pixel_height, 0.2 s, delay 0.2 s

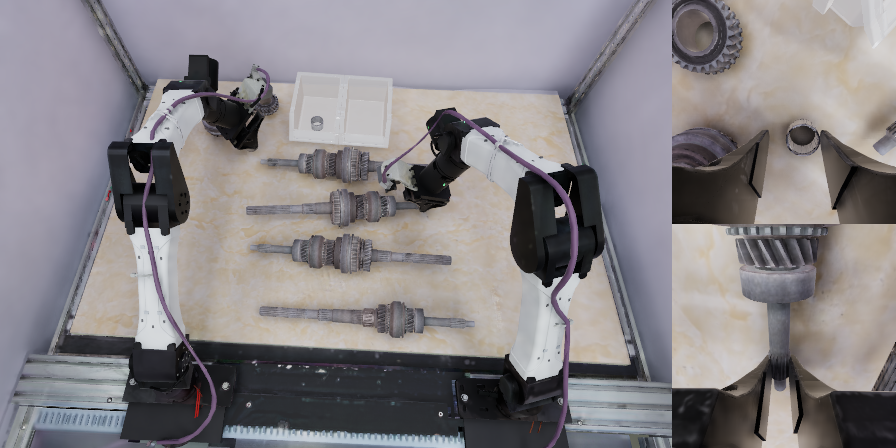R 195 812 473, -39 92 -1, -9 -2 100, 17. L -213 807 666, 49 78 39, 60 3 -80, 53. Camera 840, 0 89 46, 100 0 0

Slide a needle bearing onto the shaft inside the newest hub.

R420205030500502498483 L250141021495499499500
